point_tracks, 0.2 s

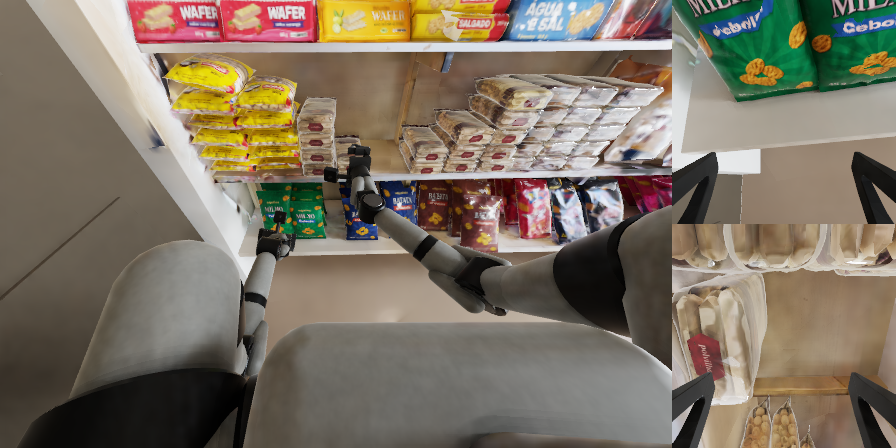R 60 -222 681, -13 -72 69, 1 -69 -72, 89. L -231 56 813, -15 -6 99, 97 18 16, 89. Base. Camera 415, 0 -70 -72
0: (361.3, 178.7, 0.599)
1: (352.6, 172.9, 0.721)
2: (355.0, 143.2, 0.642)
10: (274.7, 242.4, 0.694)
11: (292.7, 240.1, 0.822)
12: (265.3, 235.6, 0.804)
base: (0.000, 0.000, 0.000)

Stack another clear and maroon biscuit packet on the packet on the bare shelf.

0: (372.4, 178.2, 0.589)
1: (362.3, 175.2, 0.714)
2: (365.1, 144.2, 0.641)
10: (274.7, 242.4, 0.695)
11: (292.7, 240.1, 0.822)
12: (265.3, 235.6, 0.804)
base: (0.000, 0.000, 0.001)
